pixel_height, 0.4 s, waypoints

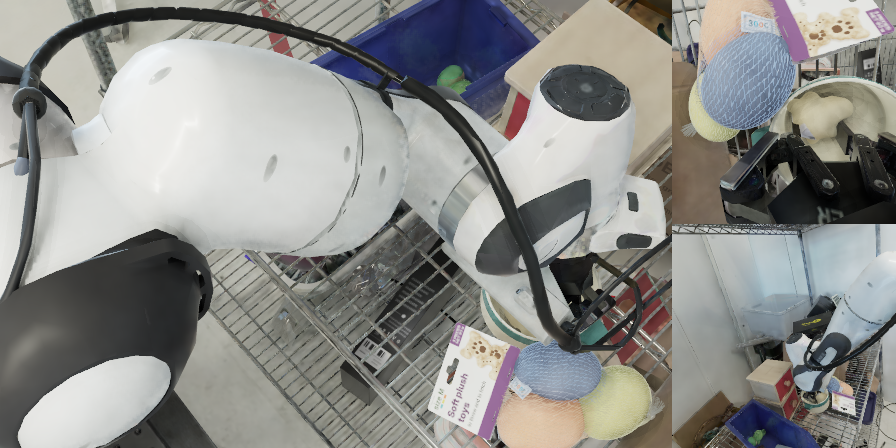R 233 864 331, 12 98 -15, -62 19 76, 46. Camera 885, 0 89 45, 100 0 0

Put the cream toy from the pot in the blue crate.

R552260120498490498486
